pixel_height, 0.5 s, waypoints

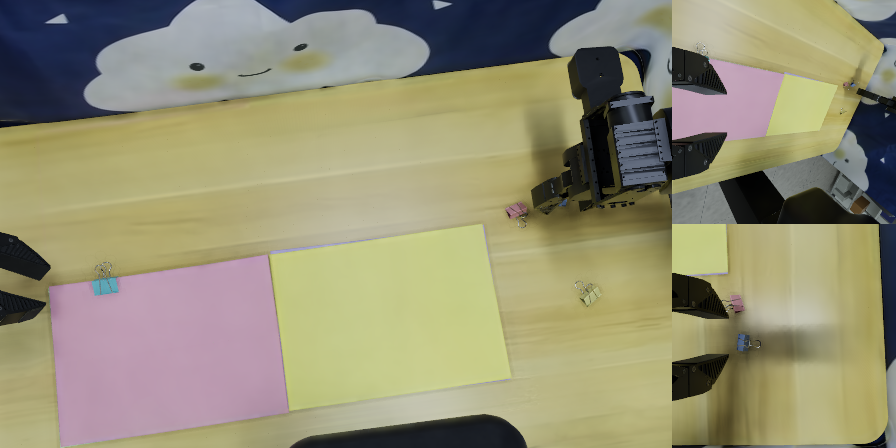R 300 955 245, -1 100 1, 100 1 10, 43. L -332 824 112, 74 64 -20, 14 -44 -89, 45. Camera 1018, 0 98 22, 100 0 0

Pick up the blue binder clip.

R560205015498512500499 L034289194500500500501
